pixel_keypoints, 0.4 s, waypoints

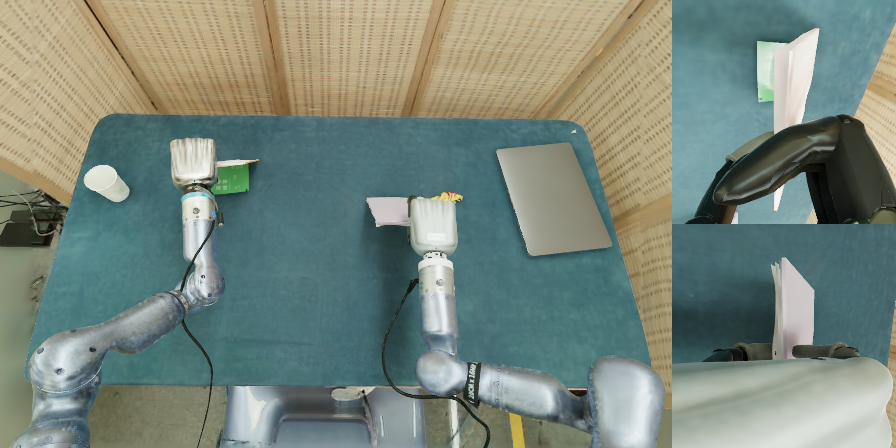R 154 -5 746, -29 -2 96, 0 -100 -2, 14, tips -8 98 108, -29 116 142, -33 74 91, -46 79 77, -59 77 63. L -269 -125 793, 16 -1 99, -17 -99 2, 10, tips 3 109 97, 25 120 128, 34 86 85, 42 90 61, 55 91 48. Camera 854, 1 -36 -93

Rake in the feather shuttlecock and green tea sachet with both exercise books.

R615581450579572457579556457t500500500 L339462459373459465374473465t500500500i500500500
